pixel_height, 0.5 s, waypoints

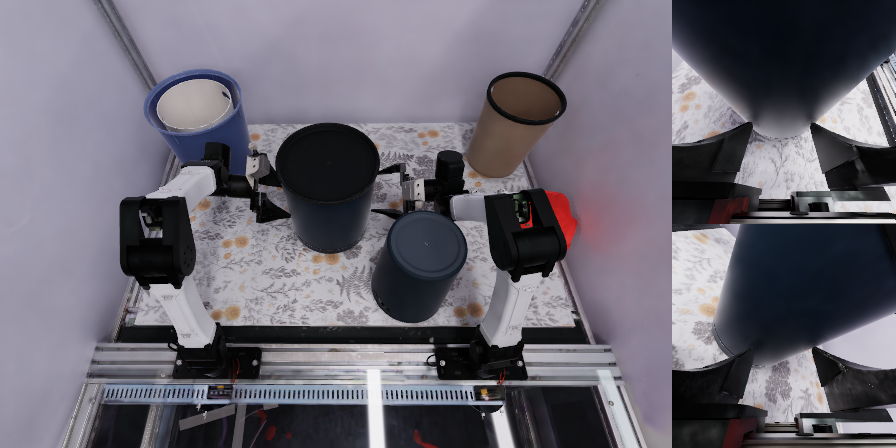R 89 729 524, -100 6 -2, -5 -66 75, 91. L -144 729 508, 96 27 8, 9 -3 -100, 91. Camera 858, -2 86 51, 100 2 0

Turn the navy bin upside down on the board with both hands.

R380192134496501500499 L281198136500503497499
